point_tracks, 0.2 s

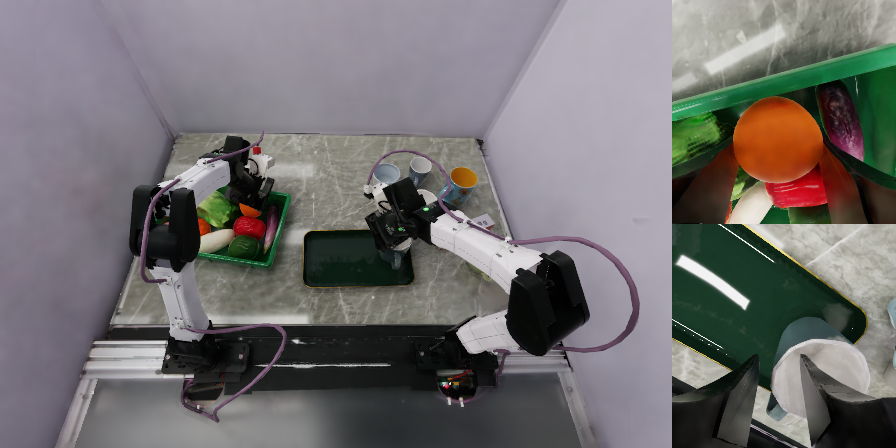R 127 42 857, -33 10 94, 81 -48 34, 42. L -254 -60 971, 14 19 97, 91 36 -20, 75. Camera 863, 2 -51 -86
0: (407.1, 236.5, 0.745)
1: (374.1, 245.1, 0.847)
2: (391.6, 233.8, 0.868)
10: (235.0, 193.2, 0.855)
11: (266.1, 209.8, 0.962)
12: (239.6, 199.0, 0.981)

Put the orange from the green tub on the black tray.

0: (409.6, 232.0, 0.725)
1: (375.2, 241.1, 0.826)
2: (393.1, 229.6, 0.847)
10: (229.2, 178.6, 0.795)
11: (257.3, 194.3, 0.907)
12: (241.1, 187.8, 0.918)
